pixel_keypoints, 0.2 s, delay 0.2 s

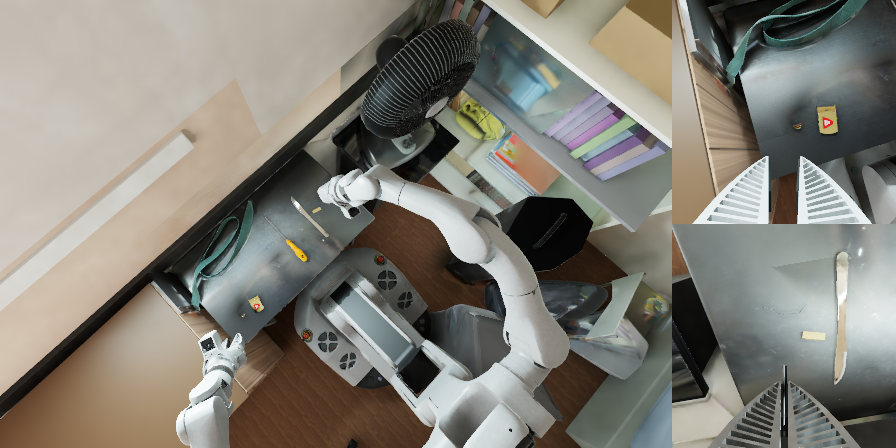R -42 -114 1260, -29 -6 95, -80 56 -21, 3. L -320 361 1104, -14 -7 99, 89 -44 10, 27. Camera 1300, 0 -21 -98

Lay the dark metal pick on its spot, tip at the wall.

R507449520500451519498455521 L392698500406666501390679500
